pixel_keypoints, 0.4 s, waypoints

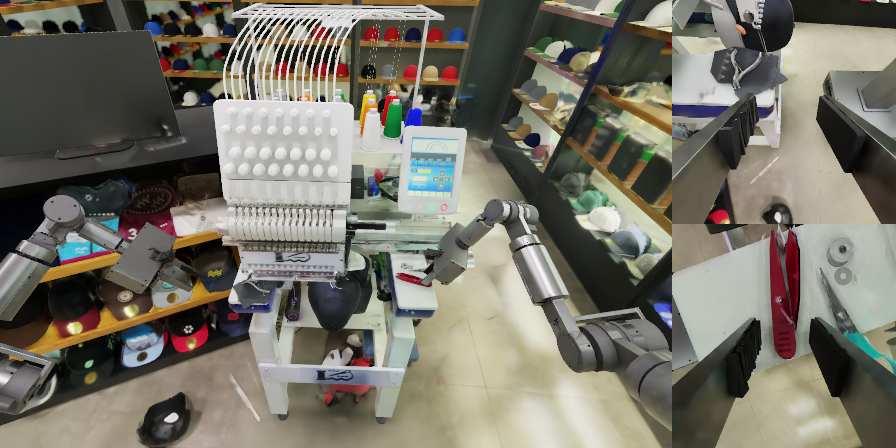R 275 157 965, -36 63 69, 36 -59 72, 35. L -383 147 842, 74 53 42, -2 63 -78, 44. Base. Camera 766, 1 -78 -63

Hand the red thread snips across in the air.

R613551514588592516591576509 L311550500350599496360568503 B500500500
